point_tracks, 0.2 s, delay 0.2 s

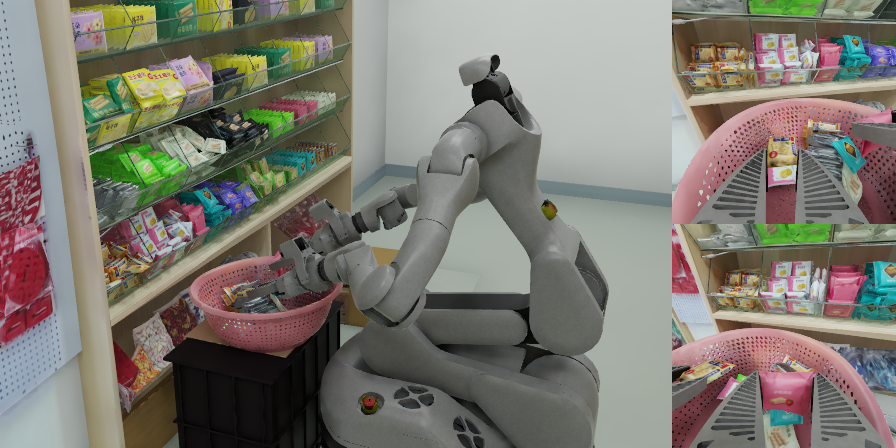R -157 99 2080, -88 41 24, 12 -31 94, 68. L -195 166 1949, -72 25 65, 58 -28 76, 38. Base. Camera 858, 0 -94 -34
0: (316.6, 242.6, 2.051)
1: (274.5, 266.7, 2.039)
2: (280.6, 255.1, 2.122)
10: (290.8, 280.3, 1.872)
11: (265.9, 286.2, 1.972)
12: (250.5, 294.2, 1.927)
base: (0.000, 0.000, 0.000)

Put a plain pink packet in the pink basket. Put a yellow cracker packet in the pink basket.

0: (316.5, 242.5, 2.051)
1: (273.6, 268.1, 2.028)
2: (281.2, 253.8, 2.132)
10: (291.2, 279.8, 1.872)
11: (269.0, 284.1, 1.980)
12: (247.9, 295.2, 1.920)
